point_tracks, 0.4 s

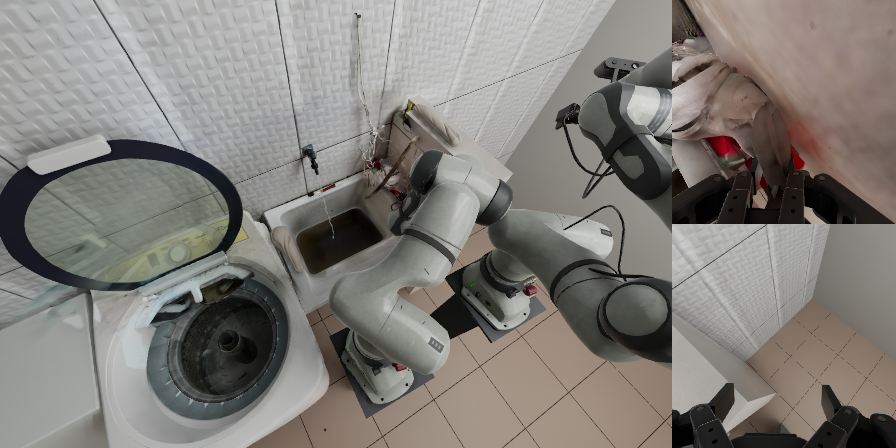R 664 -263 802, 17 5 98, 95 27 -18, 88. L 330 -118 1282, 5 -12 99, 98 18 -3, 28. Camera 1059, 0 -51 -86
0: (607.8, 110.7, 0.684)
1: (554.2, 125.3, 0.812)
2: (596.8, 133.6, 0.793)
10: (416.5, 198.2, 1.163)
11: (415.8, 198.3, 1.281)
12: (405.1, 196.4, 1.282)

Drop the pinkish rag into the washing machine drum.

10: (418.2, 192.5, 1.115)
11: (413.9, 195.7, 1.234)
12: (409.1, 195.2, 1.235)
